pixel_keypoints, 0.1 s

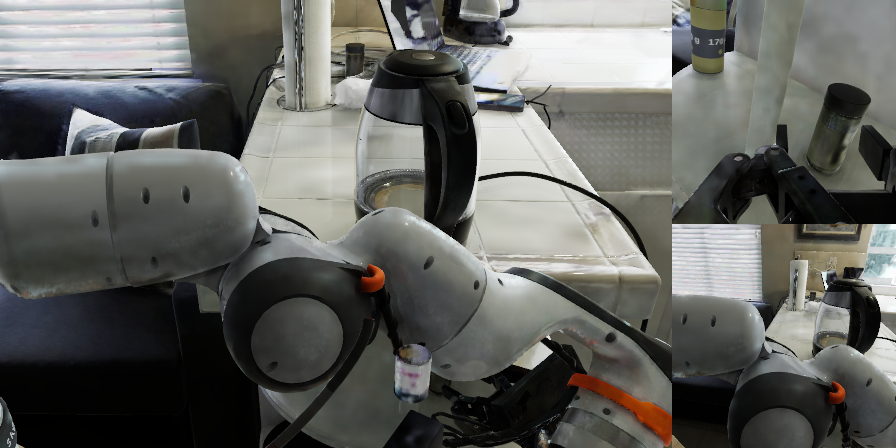R 187 234 935, -55 -20 81, 79 -44 43, 56. Camera 753, 0 -87 -49

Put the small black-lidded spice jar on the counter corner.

R689805506609764508648726508
